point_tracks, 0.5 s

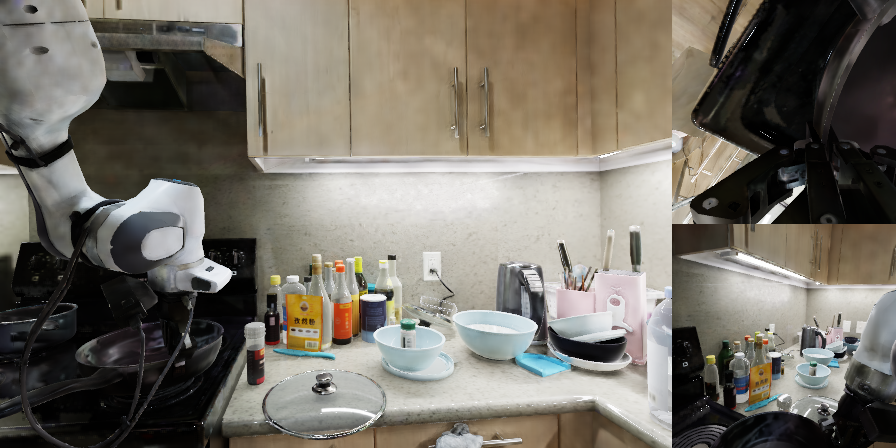R -293 266 600, -10 97 21, -67 -22 71, 5. Camera 387, -2 -100 -1
0: (177.0, 308.1, 0.575)
1: (179.6, 371.6, 0.591)
2: (175.2, 364.3, 0.609)

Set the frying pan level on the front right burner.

0: (173.4, 310.7, 0.563)
1: (175.7, 373.9, 0.582)
2: (172.3, 367.8, 0.597)
